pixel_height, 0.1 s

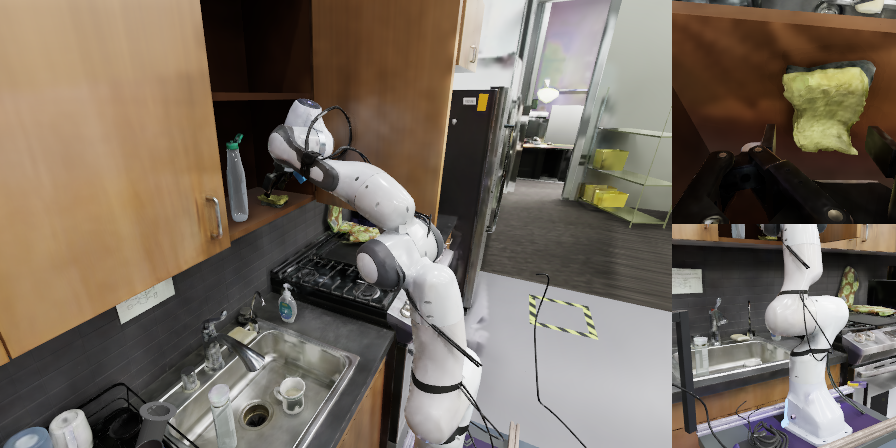R -211 307 1094, -41 84 35, -46 14 -87, 75. Camera 877, 0 36 93, 100 0 0

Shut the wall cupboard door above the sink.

R291190591494499505499
